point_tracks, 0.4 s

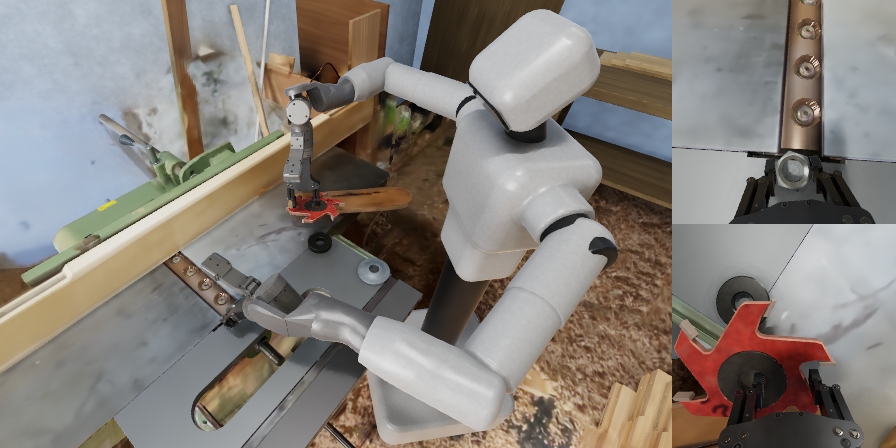R -91 -58 996, -1 89 45, -100 -3 4, 46. L -238 199 811, -57 26 78, 53 -61 58, 35. Camera 758, 0 -69 -72
0: (302.5, 162.3, 0.942)
1: (315.6, 203.8, 0.995)
2: (292.3, 203.1, 0.997)
10: (252.0, 307.0, 0.716)
11: (240.6, 301.8, 0.827)
12: (223.6, 320.0, 0.794)

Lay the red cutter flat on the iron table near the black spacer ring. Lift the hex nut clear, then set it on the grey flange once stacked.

0: (281.3, 176.7, 0.924)
1: (288.2, 215.5, 0.991)
2: (281.1, 215.3, 0.991)
10: (252.1, 307.0, 0.717)
11: (235.4, 307.5, 0.816)
12: (229.3, 314.1, 0.805)
